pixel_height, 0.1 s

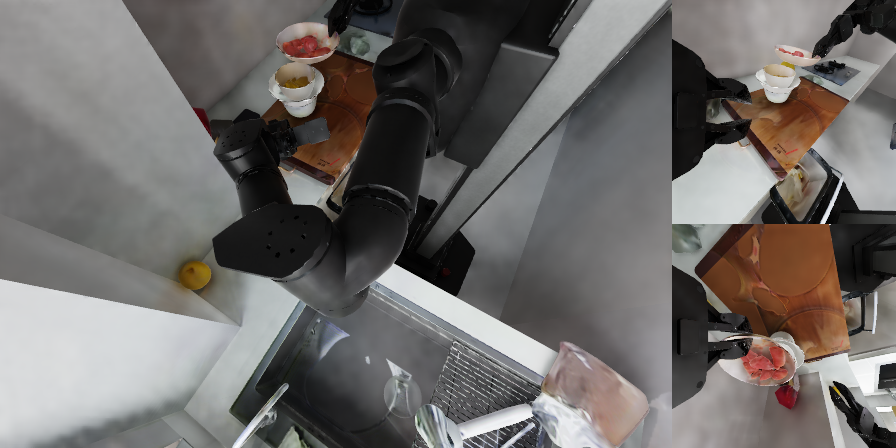R -35 527 930, -53 77 -36, -65 -64 -42, 7. L -154 573 545, 3 67 75, 24 72 -65, 29. Camera 948, -4 91 42, 100 4 0

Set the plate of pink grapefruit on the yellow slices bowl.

R325042419500499500493 L290136375500500500501
